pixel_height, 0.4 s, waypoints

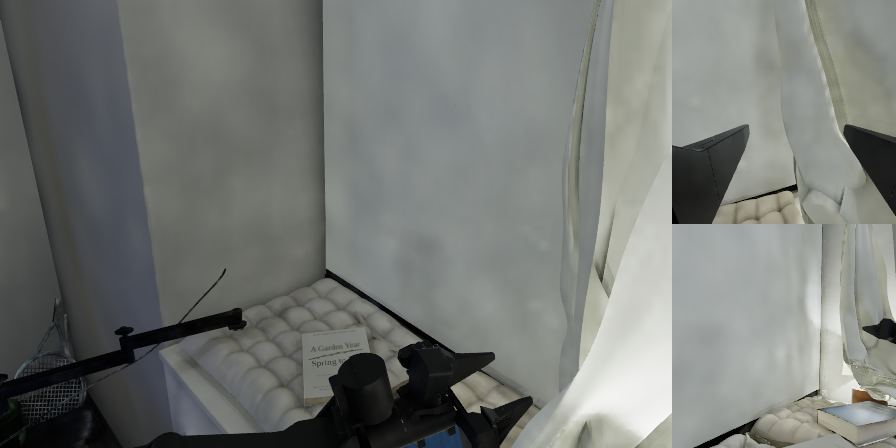R 214 516 633, 93 -23 27, 28 0 -96, 86. Camera 864, 0 42 91, 100 0 0

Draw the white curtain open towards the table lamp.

R509387347500502501500
